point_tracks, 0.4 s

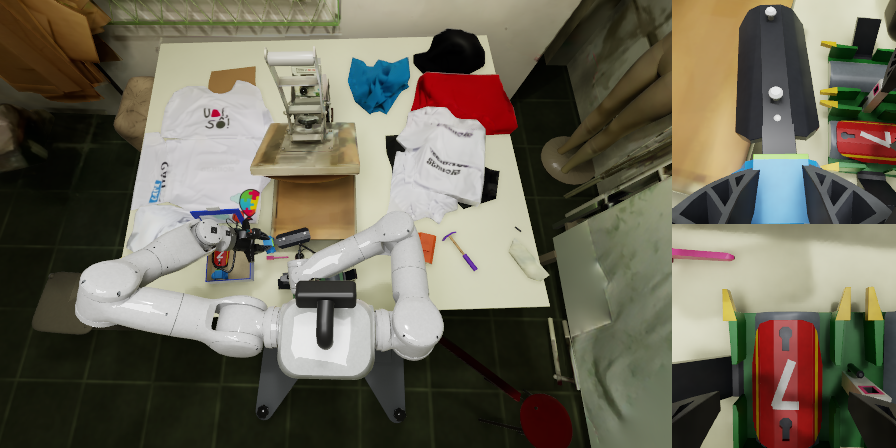R -126 203 1241, -9 16 98, 99 -10 11, 71. L -240 68 1184, 60 12 79, 23 92 -31, 30. Camera 1343, -1 -32 -95
0: (302.0, 278.4, 1.123)
1: (290.1, 279.9, 1.236)
2: (314.4, 277.0, 1.245)
10: (240.8, 240.5, 1.089)
11: (269.8, 249.7, 1.176)
12: (267.4, 236.6, 1.192)

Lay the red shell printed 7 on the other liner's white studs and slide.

0: (298.0, 279.1, 1.126)
1: (289.0, 280.9, 1.243)
2: (313.3, 277.4, 1.246)
10: (240.8, 240.5, 1.089)
11: (269.1, 245.8, 1.181)
12: (268.2, 240.5, 1.187)
